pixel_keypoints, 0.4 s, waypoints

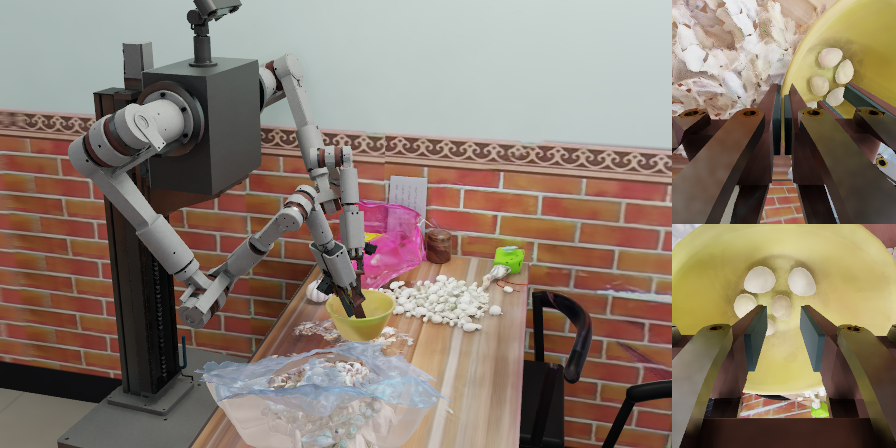R 42 193 1732, 32 78 53, -57 -29 77, 28. L 45 162 1794, 6 100 -2, 18 -3 -98, 2. Camera 904, 0 -94 -34

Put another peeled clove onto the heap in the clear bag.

R507589508530655510519644507 L517527500521607502520606498
